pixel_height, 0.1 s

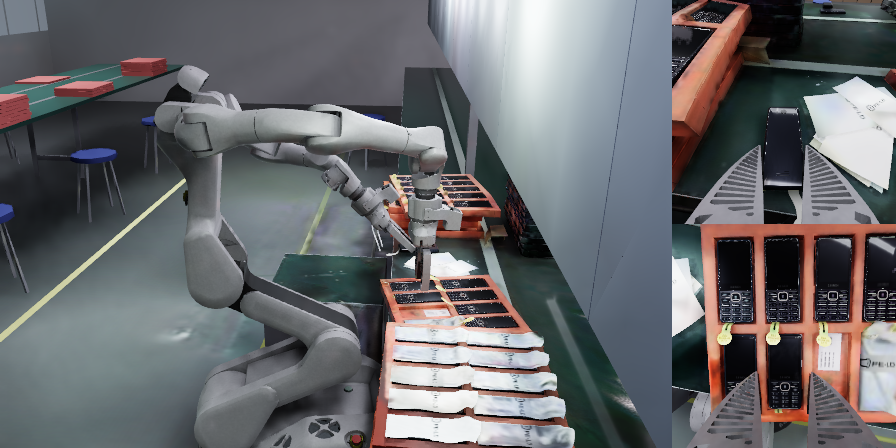R 231 736 1577, 1 100 2, 8 2 -100, 63. L 241 787 1962, 70 71 2, 3 0 -100, 53. Base. Camera 815, 0 34 94, 100 0 0

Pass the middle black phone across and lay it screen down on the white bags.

R421281075498499500502 L410245025500500500494 B500500500
